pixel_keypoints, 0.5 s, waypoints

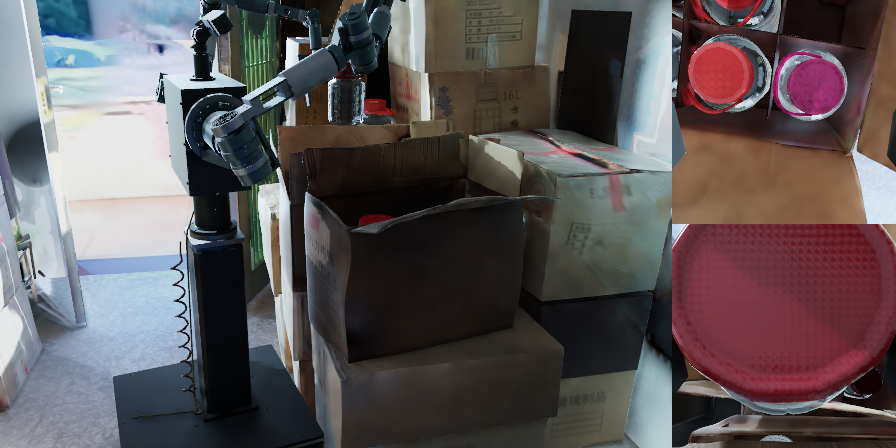R 46 -475 1831, -23 55 80, 92 -13 36, 79. L -50 -418 2097, 8 99 12, -93 12 -34, 80. Camera 1468, 0 -94 -34

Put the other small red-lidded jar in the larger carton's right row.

R520270538496313537519311535 L487252466478309466505306468
